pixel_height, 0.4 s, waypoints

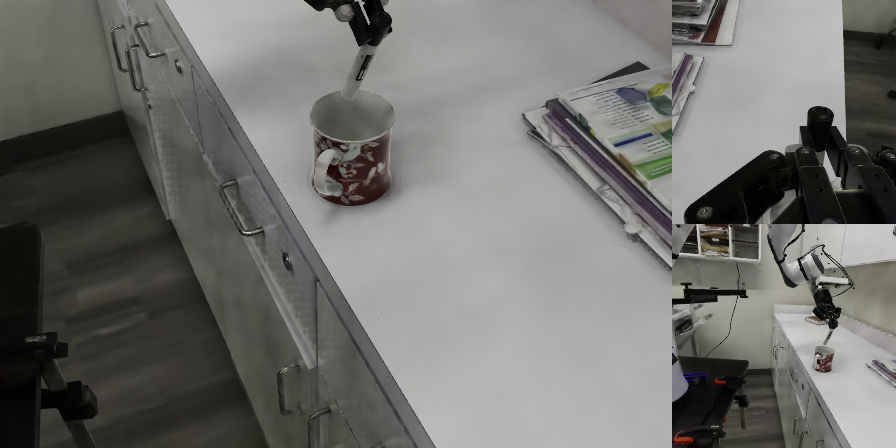R 33 412 676, 40 65 -65, -85 -1 -53, 17. Camera 629, 0 70 71, 100 0 0

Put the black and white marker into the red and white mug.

R364066172500500500483
